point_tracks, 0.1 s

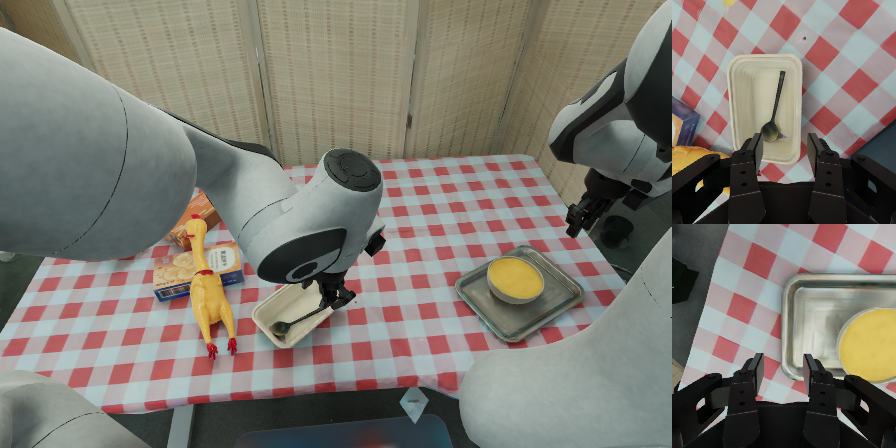R 513 4 827, 3 69 72, -87 37 -32, 36. L -35 120 709, -17 56 81, 67 67 -32, 40. Camera 762, -2 -70 -72
0: (608.0, 181.8, 0.741)
1: (589.9, 220.9, 0.836)
2: (572.0, 230.8, 0.819)
10: (326.4, 258.6, 0.611)
11: (327.8, 303.3, 0.699)
12: (305.7, 279.1, 0.719)

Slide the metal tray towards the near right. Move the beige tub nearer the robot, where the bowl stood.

done
